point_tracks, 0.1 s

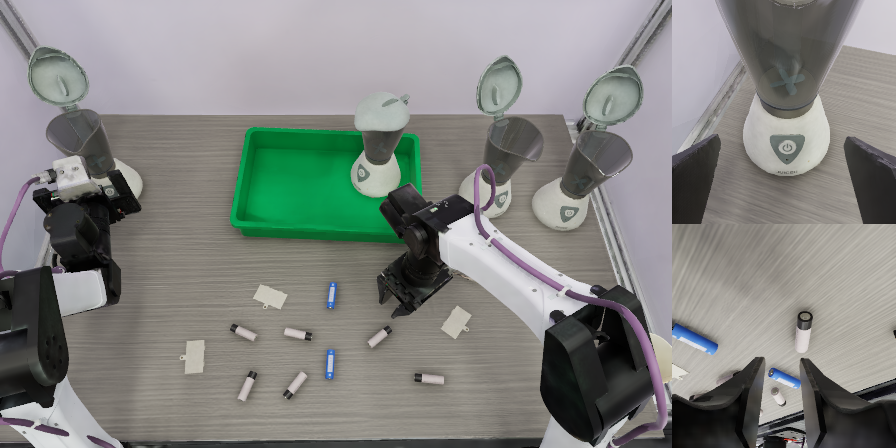R 99 138 821, -6 49 87, 63 69 -35, 27. L -448 -69 893, -31 -78 54, 95 -27 16, 89. Camera 850, 1 -50 -86
0: (406.0, 276.1, 0.717)
1: (384.1, 293.6, 0.829)
2: (402.6, 314.2, 0.813)
10: (99.9, 238.3, 0.828)
11: (126.8, 179.8, 0.901)
12: (66.8, 194.9, 0.884)

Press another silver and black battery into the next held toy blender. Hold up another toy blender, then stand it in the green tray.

0: (406.1, 286.3, 0.720)
1: (385.7, 306.3, 0.830)
2: (404.6, 327.3, 0.811)
10: (100.0, 238.4, 0.828)
11: (126.9, 179.8, 0.901)
12: (66.8, 195.0, 0.884)
